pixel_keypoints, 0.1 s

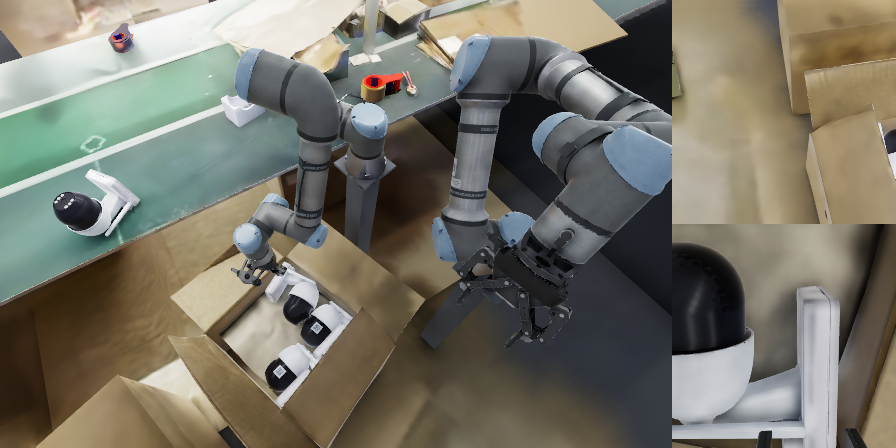R -219 165 1267, 9 42 90, -88 -39 26, 38. L 228 155 561, -37 76 54, -67 -62 42, 88. Camera 995, 0 -53 -85

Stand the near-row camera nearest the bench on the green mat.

R432555508448577507432565509
